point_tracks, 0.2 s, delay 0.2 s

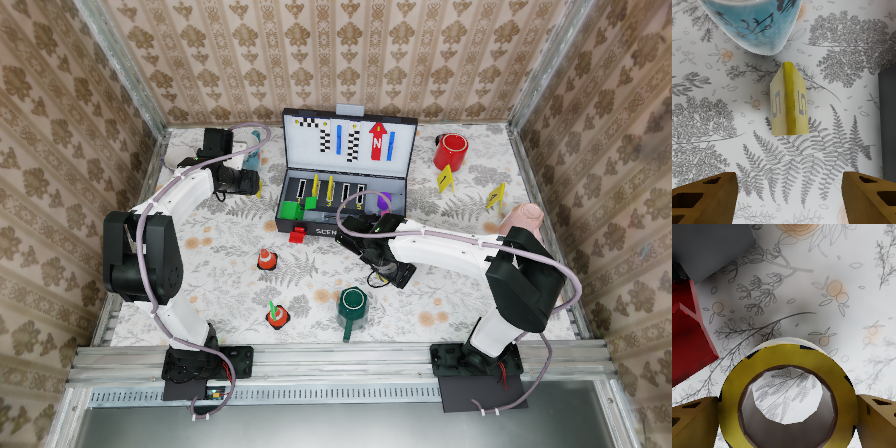R 129 103 901, 22 25 94, 78 53 -32, 65. L -248 -107 977, 6 -2 100, 100 8 -6, 50. Camera 901, -1 -51 -86
0: (384.3, 258.5, 0.788)
1: (374.9, 256.5, 0.915)
2: (404.1, 276.7, 0.887)
10: (224.9, 178.6, 0.858)
11: (254.5, 184.1, 0.975)
12: (228.3, 182.2, 0.979)

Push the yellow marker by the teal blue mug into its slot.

0: (388.5, 234.3, 0.732)
1: (379.4, 236.6, 0.858)
2: (406.8, 255.1, 0.834)
10: (224.9, 178.6, 0.858)
11: (254.3, 184.1, 0.975)
12: (228.4, 182.2, 0.979)
